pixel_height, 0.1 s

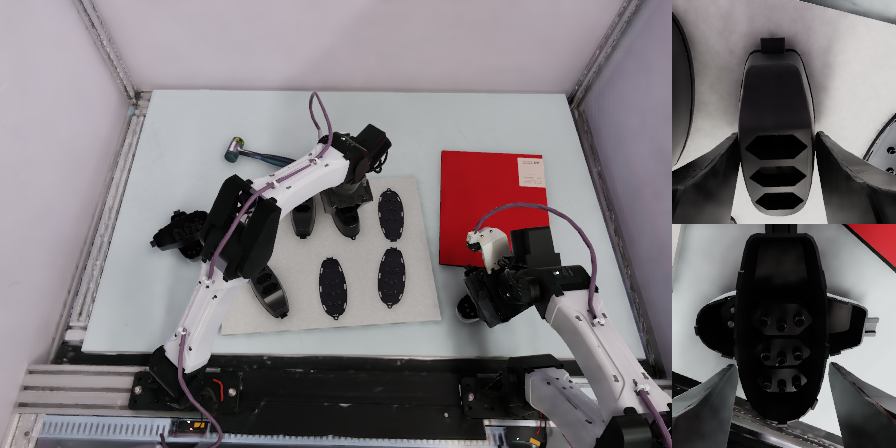R 307 887 321, -18 92 35, 87 -2 49, 68. L 14 909 559, -11 92 37, 96 0 28, 54. Camera 945, 0 87 49, 100 0 0

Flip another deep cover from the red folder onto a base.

R495304057500500500501 L345206028500501499459
